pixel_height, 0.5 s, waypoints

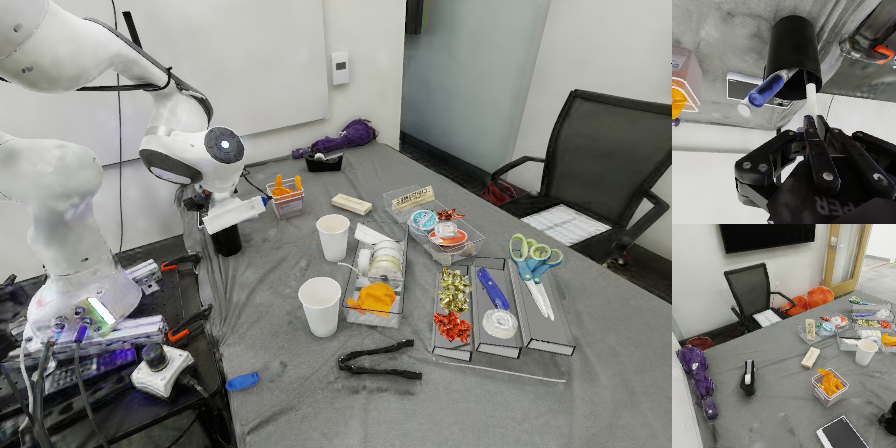R -358 453 769, -44 69 57, -79 0 -61, 10. Camera 623, -3 57 82, 100 6 0

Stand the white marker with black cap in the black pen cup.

R212213148498497499519
